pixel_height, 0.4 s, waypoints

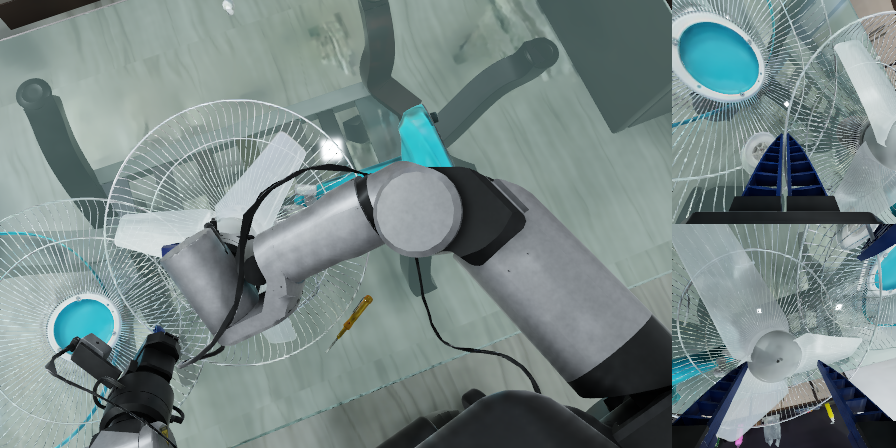R -177 920 232, -16 91 39, -99 -14 -10, 102. L -294 1016 99, -12 75 65, 51 -51 69, 5. Camera 1084, 0 96 27, 100 0 0

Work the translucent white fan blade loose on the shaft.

R226240156501500499501 L158334068500500500495
